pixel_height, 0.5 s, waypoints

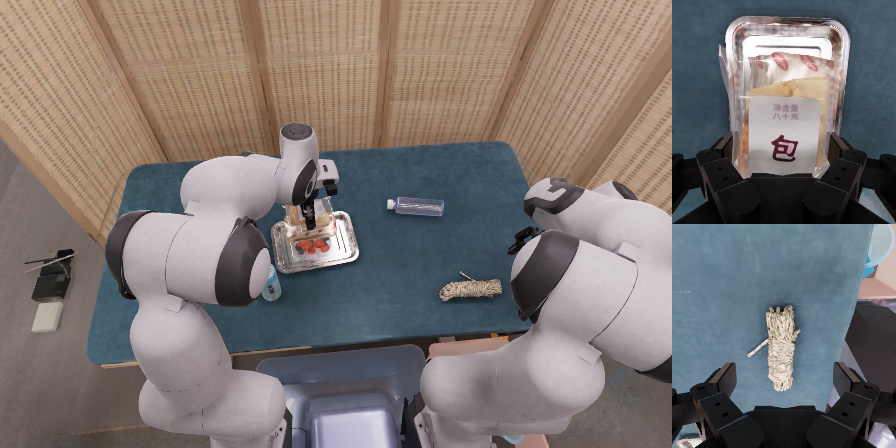R 462 980 490, -34 94 -3, 10 0 -99, 85. L -92 974 657, 0 100 0, 23 0 -97, 75. Camera 1130, -1 84 54, 100 1 0

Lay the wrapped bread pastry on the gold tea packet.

R517268151500500500501 L308215154499500500499
